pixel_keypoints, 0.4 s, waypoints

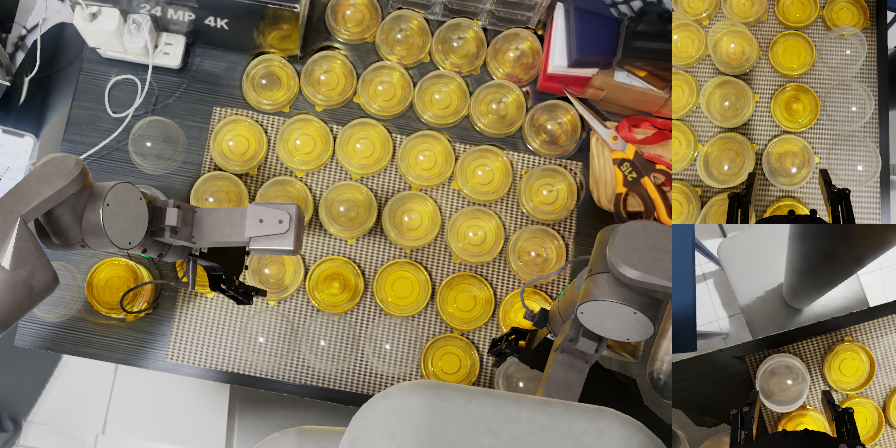R 212 162 1051, -12 44 89, -90 -42 8, 64. L -87 40 1073, 50 22 84, -6 97 -21, 64. Camera 1116, 0 -20 -98

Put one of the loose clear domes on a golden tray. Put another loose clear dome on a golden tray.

R669625496644733488590640493 L272381501342483502350368502
